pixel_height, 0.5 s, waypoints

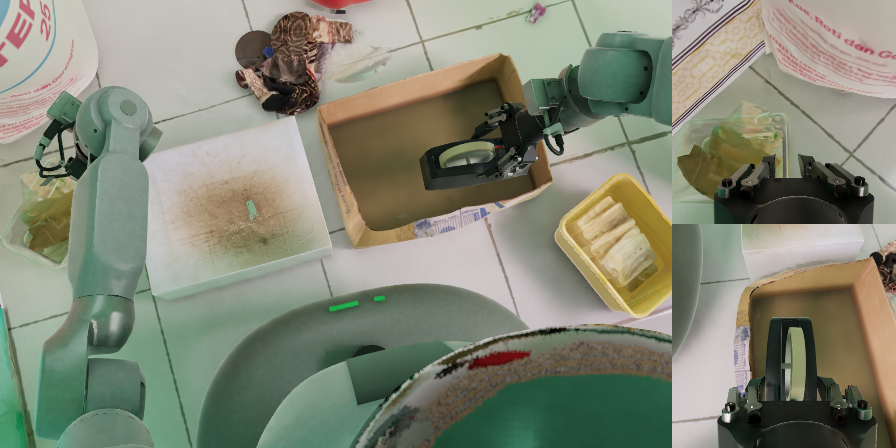R 221 1066 313, -41 91 -8, -19 1 98, 56. L -433 1155 327, -48 87 5, 44 19 88, 25. Camera 1262, 0 98 19, 100 0 0

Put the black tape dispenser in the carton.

R491154199500490501460 L078164107500500500499
